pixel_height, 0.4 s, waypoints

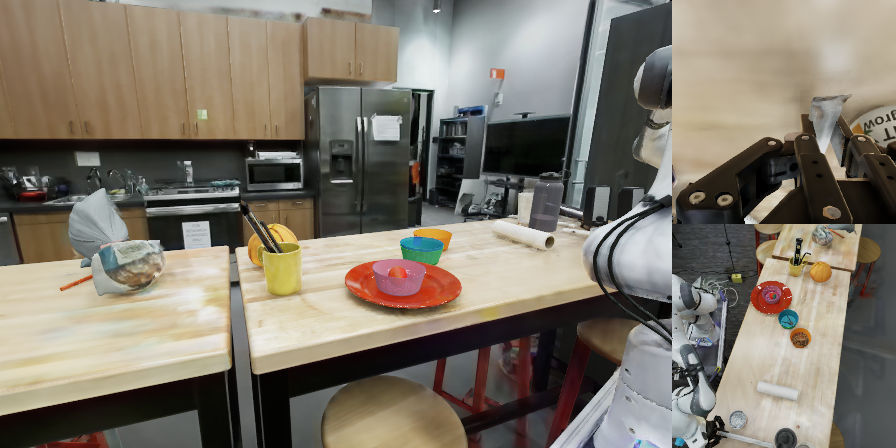R 908 290 949, -16 90 41, -94 0 -35, 18. Camera 330, 0 24 97, 100 1 0

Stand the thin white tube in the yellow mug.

R638230064494505498499
